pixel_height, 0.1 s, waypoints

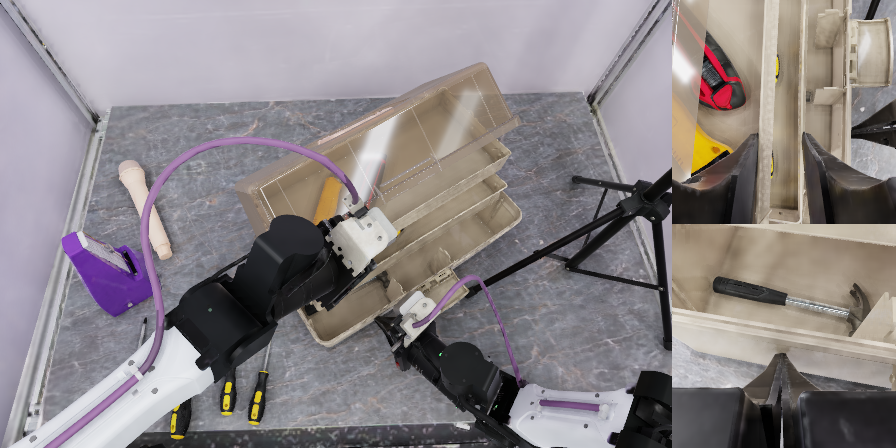R 62 769 209, -66 25 71, 73 0 68, 0. L 15 611 252, 64 52 56, 58 14 -80, 28. Camera 842, -1 89 45, 100 1 0

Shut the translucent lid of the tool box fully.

R381322069498499498500 L352253238505501501499
